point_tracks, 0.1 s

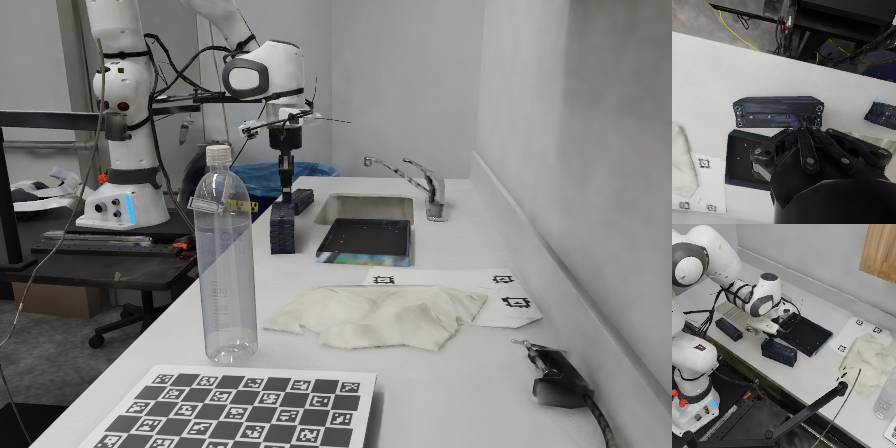R -116 -64 1259, -1 96 28, -7 -28 96, 4. Camera 387, -1 -96 -28
0: (286.1, 145.4, 1.225)
1: (286.6, 197.8, 1.247)
2: (286.7, 195.4, 1.270)

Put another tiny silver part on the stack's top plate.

0: (282.7, 144.0, 1.232)
1: (283.9, 196.0, 1.256)
2: (284.1, 194.1, 1.275)
